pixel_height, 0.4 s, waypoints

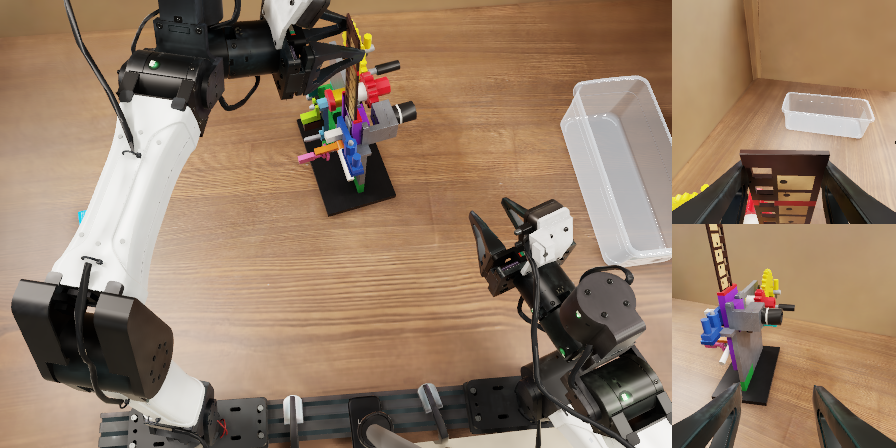R 195 651 273, -41 14 90, 91 1 42, 45. L 10 514 433, 93 23 30, 31 1 -95, 43. Camera 891, -1 93 37, 100 1 0

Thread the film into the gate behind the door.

R492214240500500500501 L344045368498498500489
